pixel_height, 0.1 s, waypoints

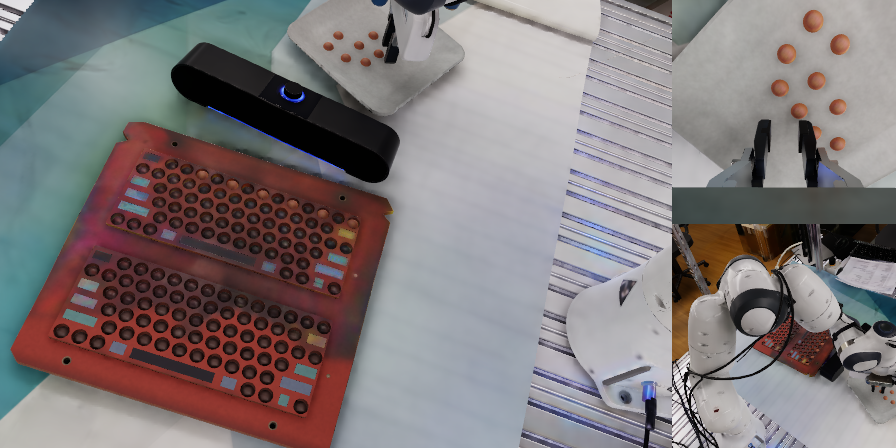R 205 697 686, 2 100 0, -9 1 100, 24. Camera 733, 15 87 48, 98 -18 0

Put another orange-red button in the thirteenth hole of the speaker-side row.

R382045027500500503499
